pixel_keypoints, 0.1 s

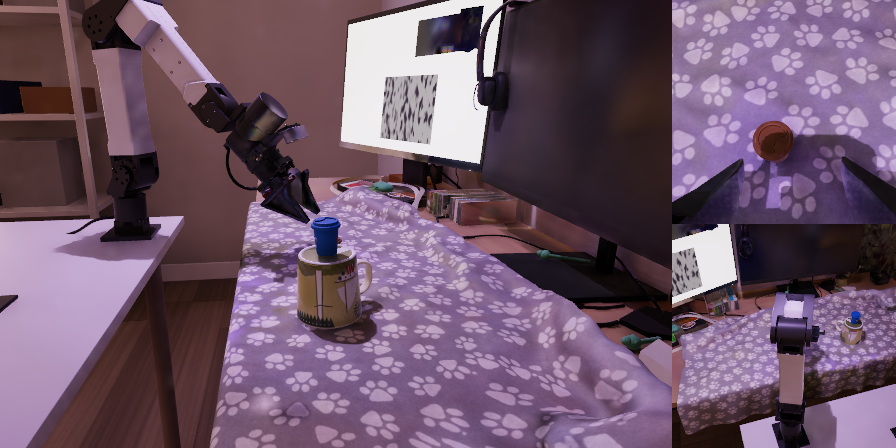R -48 -21 816, 68 74 2, -27 27 -92, 57. Camera 295, 0 -96 -27

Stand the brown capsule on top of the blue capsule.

R429411507480477510466495505
